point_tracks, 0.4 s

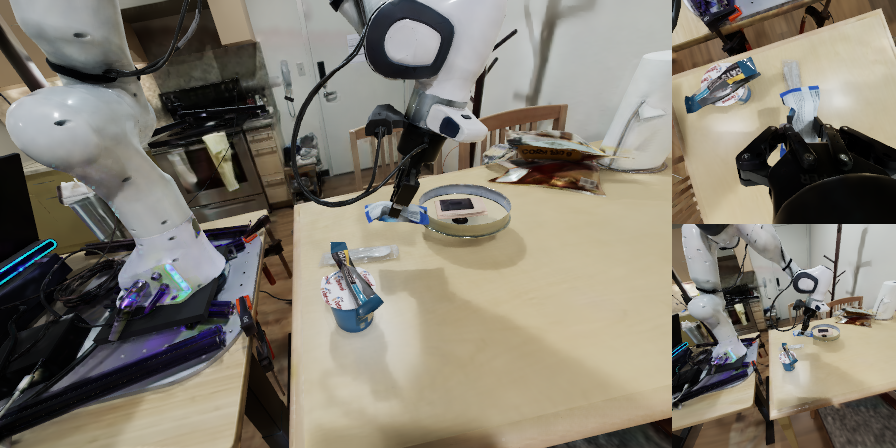R 122 -36 532, -20 78 59, 19 -56 80, 41. Camera 417, -17 -83 -54
0: (416.8, 152.5, 0.461)
1: (394.4, 214.5, 0.508)
2: (394.5, 199.7, 0.557)

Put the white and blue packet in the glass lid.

0: (449.4, 140.1, 0.481)
1: (424.4, 199.3, 0.530)
2: (423.0, 191.7, 0.563)
